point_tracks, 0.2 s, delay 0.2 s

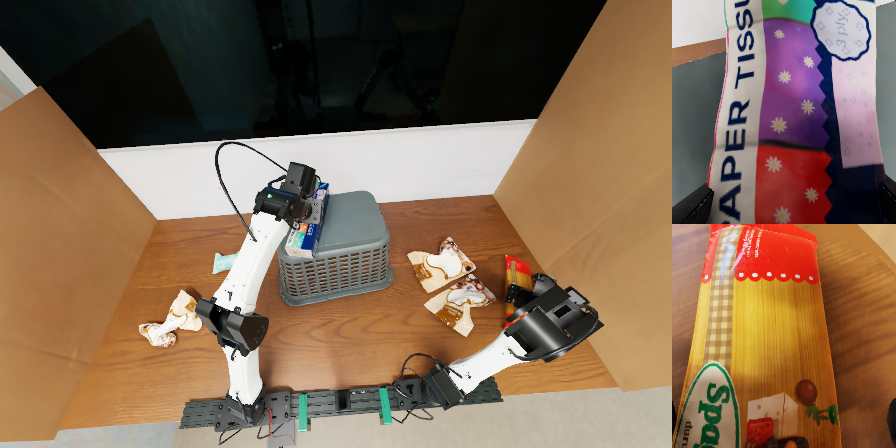R 662 240 881, 34 -13 93, 92 27 -29, 98. L -79 -39 759, 11 0 99, 99 9 -11, 60. Camera 894, -3 -63 -77
0: (540.4, 307.8, 0.769)
1: (507.1, 287.0, 0.899)
2: (545.7, 298.9, 0.864)
10: (299.6, 208.7, 0.640)
11: (322.9, 212.1, 0.755)
12: (296.8, 209.7, 0.764)

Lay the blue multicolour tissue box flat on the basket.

0: (535.7, 310.4, 0.780)
1: (502.2, 289.9, 0.909)
2: (539.5, 302.1, 0.878)
10: (299.9, 209.2, 0.641)
11: (316.6, 212.2, 0.758)
12: (303.8, 211.1, 0.763)
